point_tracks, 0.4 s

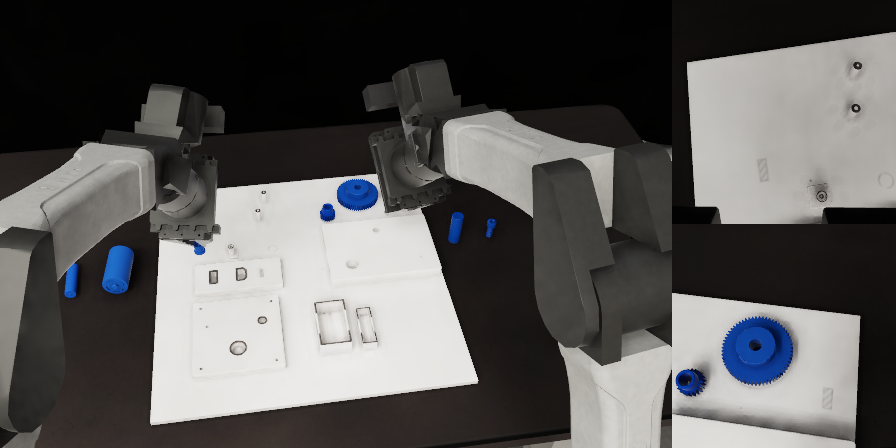R 86 -22 905, -20 9 98, 96 -20 21, 28. L -178 22 860, 0 13 99, 100 2 -1, 10. Camera 706, 0 -70 -71
0: (429.3, 196.3, 0.788)
1: (383.0, 211.4, 0.900)
2: (416.3, 204.5, 0.910)
10: (174.5, 229.1, 0.741)
11: (208.9, 241.2, 0.860)
12: (185.6, 240.7, 0.860)

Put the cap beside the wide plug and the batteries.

0: (387.9, 195.7, 0.791)
1: (342.2, 212.5, 0.900)
2: (374.5, 203.1, 0.913)
10: (107.7, 247.1, 0.703)
11: (145.4, 251.4, 0.823)
12: (128.9, 251.9, 0.822)
